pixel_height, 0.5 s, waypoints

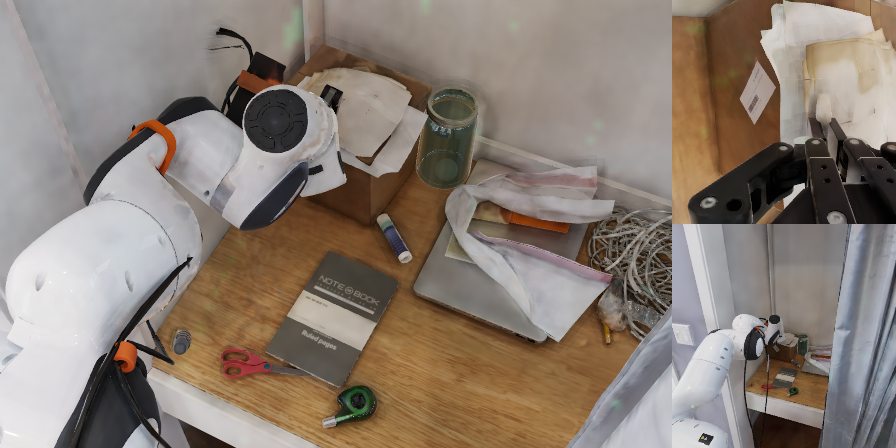R -20 823 786, 13 74 66, 44 -64 63, 9. Camera 1023, 0 80 59, 100 0 0

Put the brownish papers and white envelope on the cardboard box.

R325130198500500499491
